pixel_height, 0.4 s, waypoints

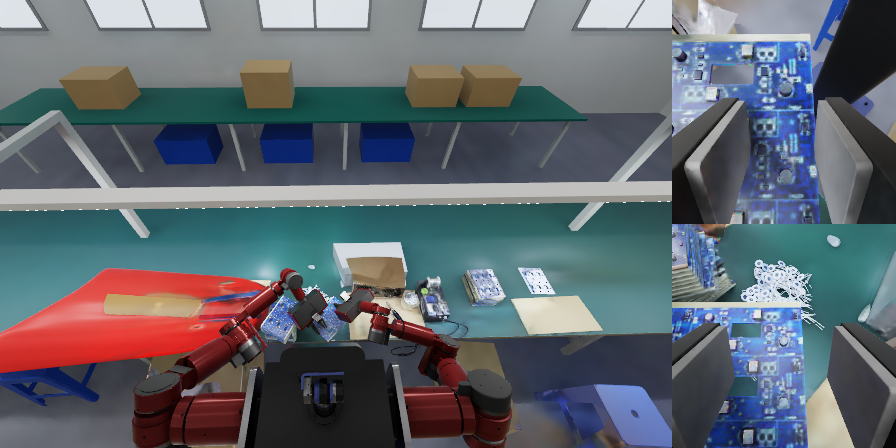R 28 1114 583, -51 71 49, 69 0 72, 44. L -61 1145 480, 46 77 -44, -69 0 -73, 29. Camera 1318, 0 73 69, 100 -1 0

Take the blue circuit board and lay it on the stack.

R341302205500500500499 L284318183494482497489
